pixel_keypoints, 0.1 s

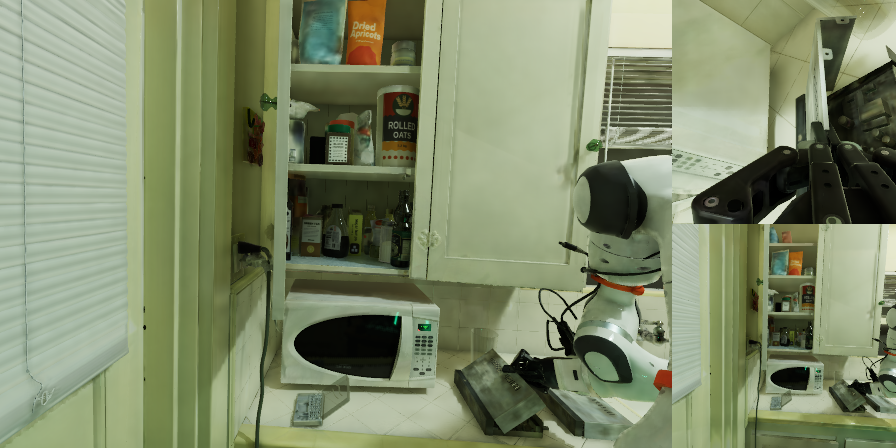R 479 405 903, -49 30 82, 59 81 5, 3. Camera 553, 4 -100 -6

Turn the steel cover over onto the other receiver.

R715722498669715498672721498
